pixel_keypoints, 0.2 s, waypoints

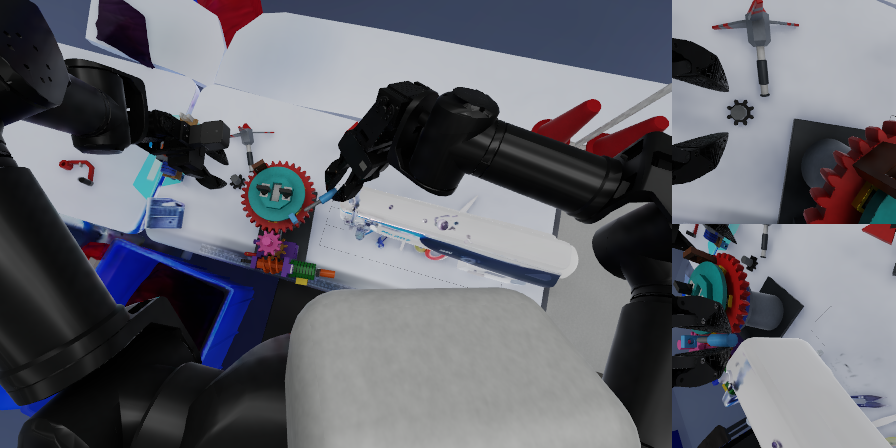R -5 -66 676, -41 43 81, 53 83 -17, 15. L -285 -130 835, 26 19 95, -1 98 -20, 48. Camera 863, 0 -20 -98

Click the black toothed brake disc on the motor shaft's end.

R524402500495446498500458502 L363401521393444519395412517
